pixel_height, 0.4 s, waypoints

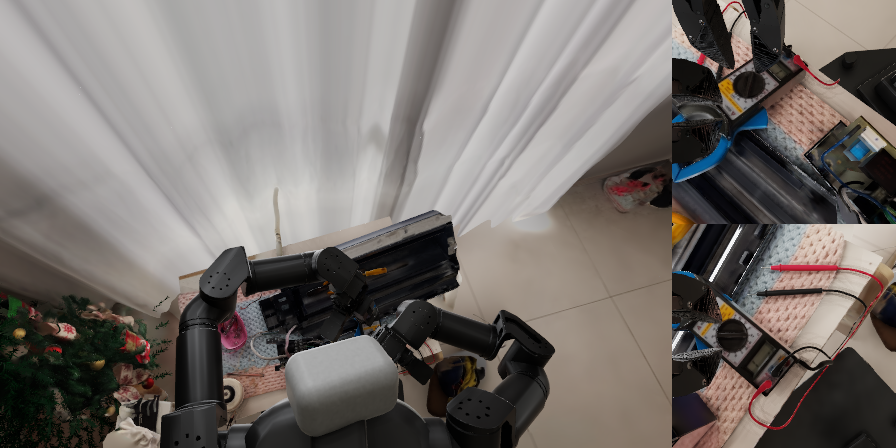R 134 1220 182, -4 98 21, -63 14 -77, 25. L 100 1216 235, 21 97 -14, -81 25 53, 13. Camera 1312, 1 91 41, 100 -1 0

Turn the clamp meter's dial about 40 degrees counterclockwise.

R378339122501500500505 L363315136500500499512
